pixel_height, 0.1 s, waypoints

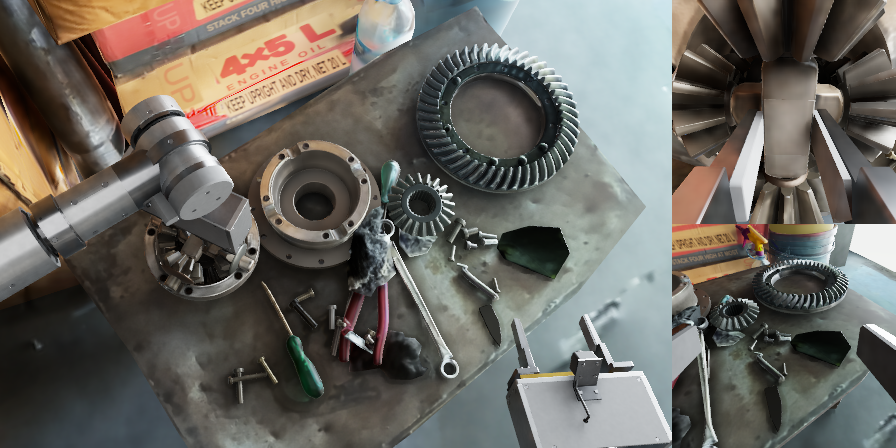R 311 759 142, -8 37 93, 100 3 7, 80. L -136 824 277, -1 100 -1, 90 0 -43, 23. Camera 938, 6 94 34, 100 -6 0

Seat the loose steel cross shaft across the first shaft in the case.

R552330179 L199235111500501500477
